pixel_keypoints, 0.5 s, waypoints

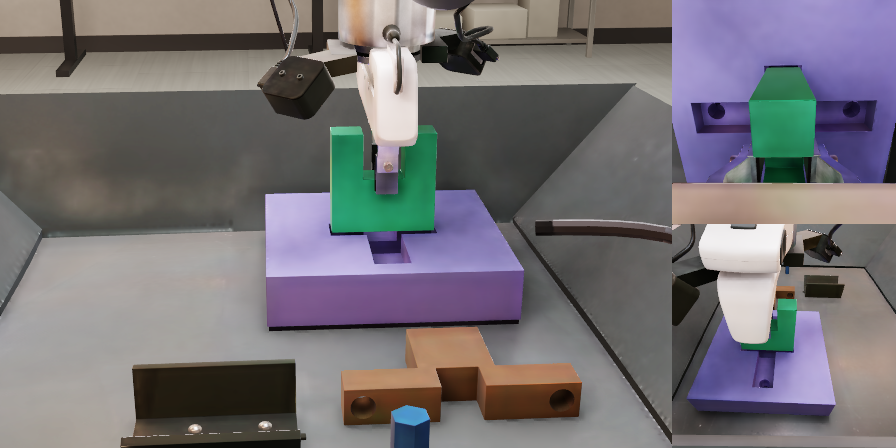R 46 -45 988, 0 94 34, -5 -34 94, 30. Camera 403, 0 -94 -34

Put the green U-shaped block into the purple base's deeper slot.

R550285509548472523547461494
